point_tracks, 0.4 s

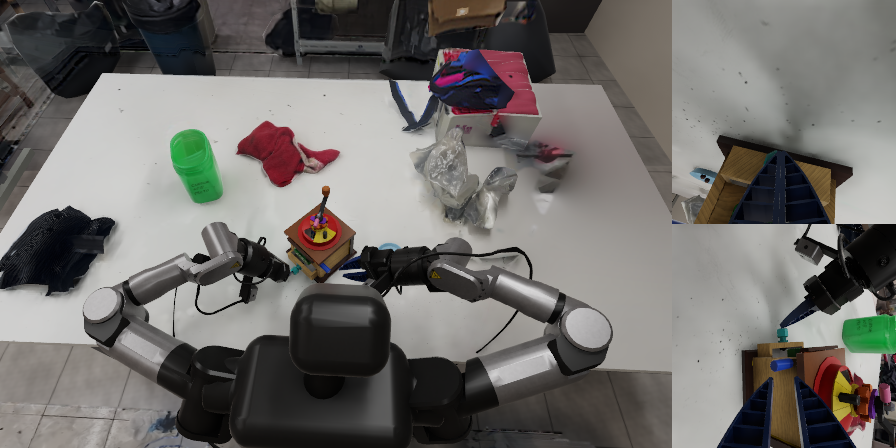R 26 123 989, -78 15 61, -44 -82 -36, 18. L -140 143 1118, 45 30 84, -75 -38 54, 0. Camera 1051, 0 -55 -83
0: (385.2, 267.2, 0.916)
1: (349.1, 276.4, 0.996)
2: (342.8, 265.3, 0.982)
10: (264.0, 263.2, 1.018)
11: (286.5, 270.5, 1.124)
12: (291.1, 273.5, 1.113)

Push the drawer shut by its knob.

0: (385.2, 267.2, 0.916)
1: (349.0, 276.4, 0.996)
2: (342.9, 265.3, 0.982)
10: (265.9, 261.5, 1.022)
11: (288.1, 268.9, 1.128)
12: (292.7, 271.8, 1.117)
